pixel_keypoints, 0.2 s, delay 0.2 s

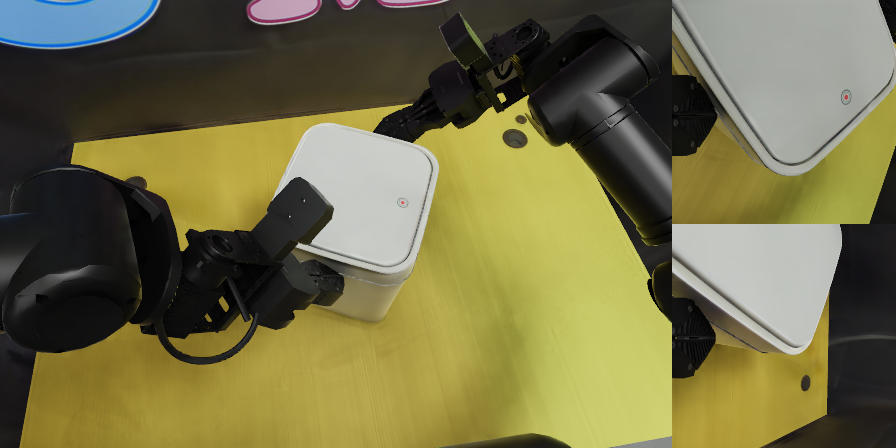R 68 -132 686, -76 41 50, -17 -87 45, 0. L -5 80 568, 42 13 90, 61 69 -38, 0. Camera 788, 0 -47 -88

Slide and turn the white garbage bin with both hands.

R578304500522381500517367499 L487598485528592494517578492
